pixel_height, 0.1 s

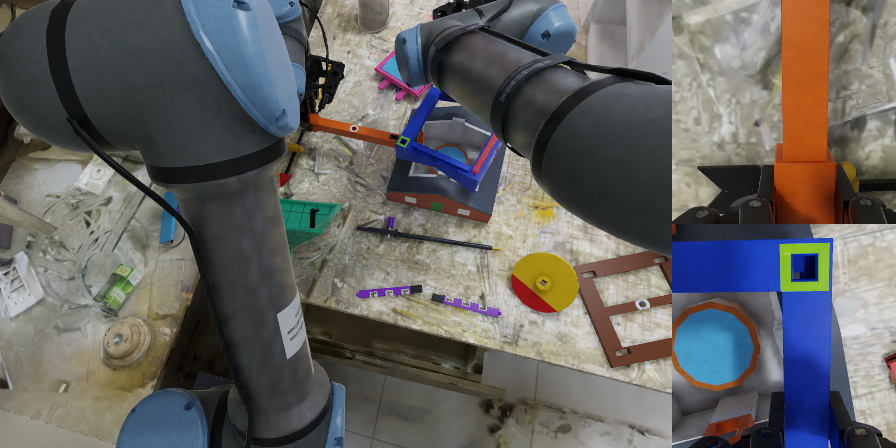R 180 721 572, 1 100 0, 54 -1 84, 23. L -164 803 609, 0 100 0, -32 0 -95, 29. Camera 885, -12 91 40, 99 13 0

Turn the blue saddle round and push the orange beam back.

R471097163499494501477 L310121082500500500471
